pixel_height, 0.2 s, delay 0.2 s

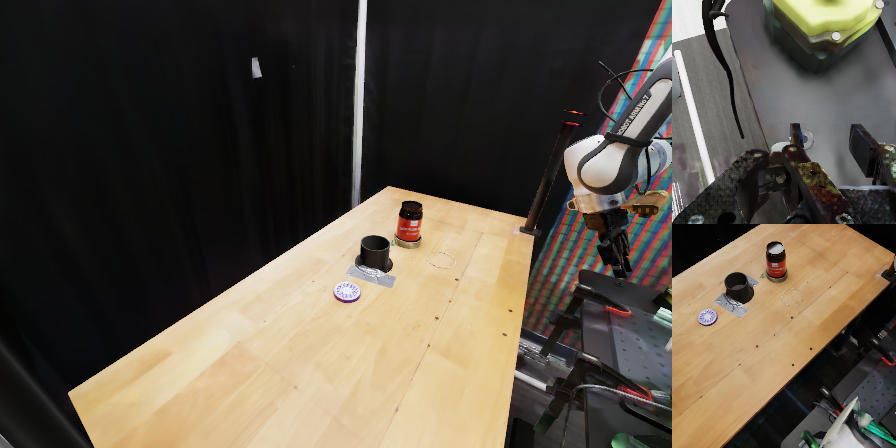R 733 428 552, 32 84 -44, -82 1 -58, 40. Camera 460, 0 48 88, 100 -1 0

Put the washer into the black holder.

R624276013497501500499
